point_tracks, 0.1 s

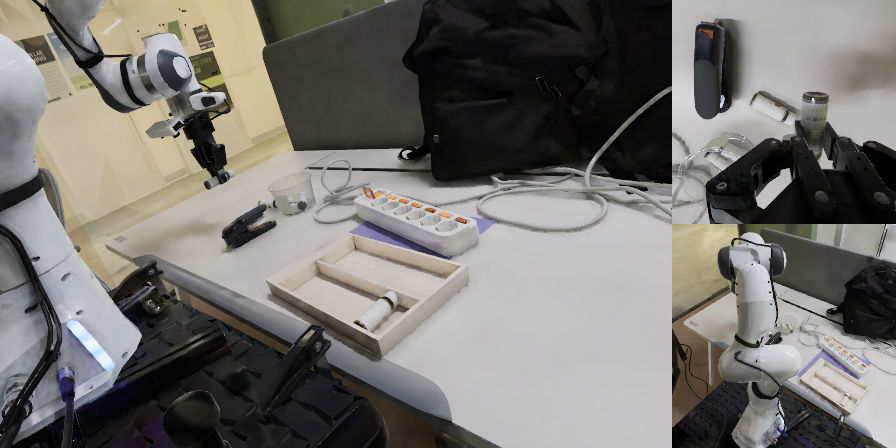R -294 -115 1124, 29 88 38, -68 -9 73, 24. Camera 373, -29 -88 -38
0: (200.4, 133.2, 1.079)
1: (223.9, 178.7, 1.108)
2: (215.4, 178.5, 1.140)

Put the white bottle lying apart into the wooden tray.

0: (218.5, 127.7, 1.058)
1: (239.3, 174.1, 1.097)
2: (234.6, 174.3, 1.111)
